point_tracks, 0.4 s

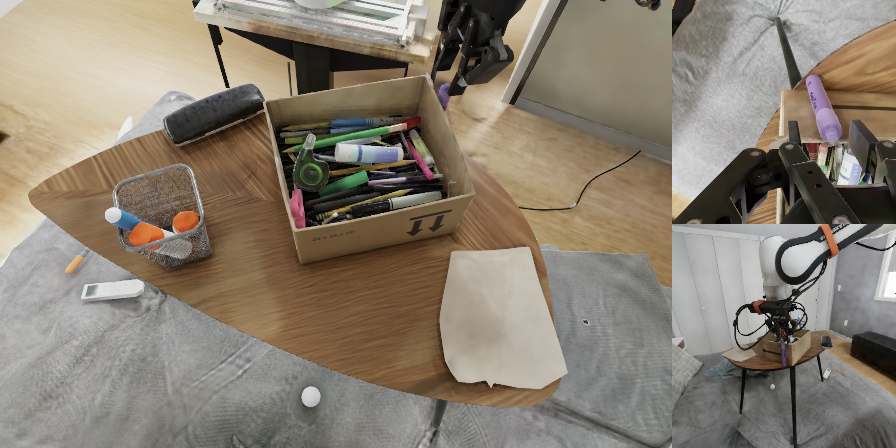R 152 -196 568, -14 46 88, 26 87 -42, 41. Camera 552, 0 -44 -90
0: (492.6, -9.6, 0.463)
1: (442.7, 58.9, 0.581)
2: (459.8, 92.8, 0.555)

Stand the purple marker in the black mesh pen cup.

0: (487.8, 10.5, 0.478)
1: (440.4, 73.8, 0.596)
2: (457.7, 107.5, 0.570)
